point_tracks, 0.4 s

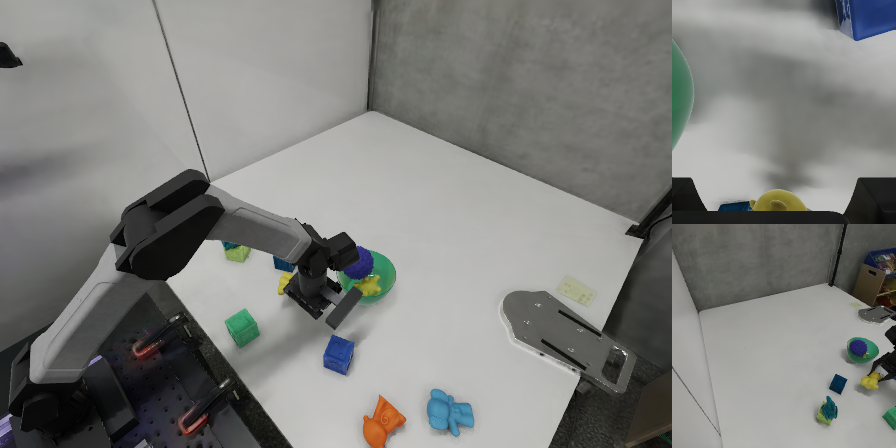R -88 158 807, -5 54 84, -63 64 -45, 36. Camera 741, 1 -73 -69
0: (297.2, 267.8, 0.706)
1: (307.3, 280.9, 0.820)
2: (291.7, 297.5, 0.795)

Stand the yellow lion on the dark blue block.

0: (285.2, 262.5, 0.683)
1: (300.7, 266.2, 0.802)
2: (290.5, 285.1, 0.787)
